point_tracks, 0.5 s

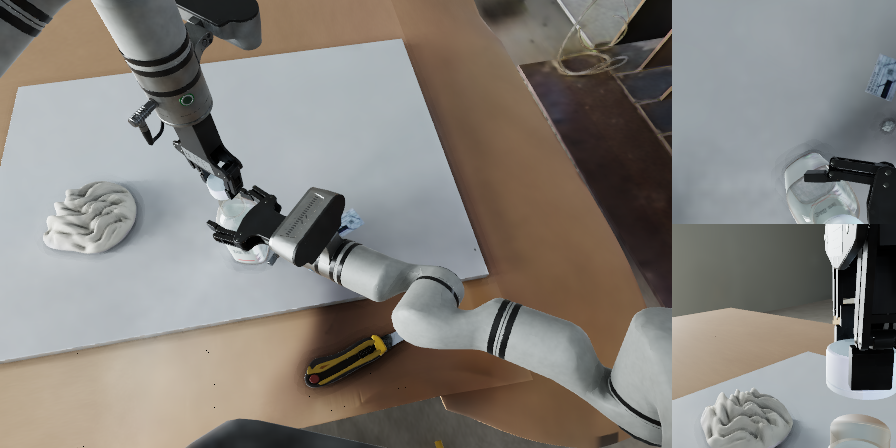R -159 -21 616, -82 -33 46, 52 -76 39, 62. L -155 -58 540, 0 45 89, 82 51 -26, 37. Camera 708, 0 -45 -89
0: (292.4, 237.9, 0.561)
1: (213.7, 231.1, 0.601)
2: (247.5, 190.5, 0.632)
10: (190.7, 118.6, 0.433)
11: (235.6, 191.0, 0.533)
12: (203.4, 170.5, 0.548)

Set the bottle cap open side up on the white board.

0: (304.9, 242.5, 0.551)
1: (223.8, 235.0, 0.590)
2: (258.0, 193.2, 0.622)
10: (190.7, 118.7, 0.434)
11: (234.2, 190.1, 0.534)
12: (204.7, 171.3, 0.547)
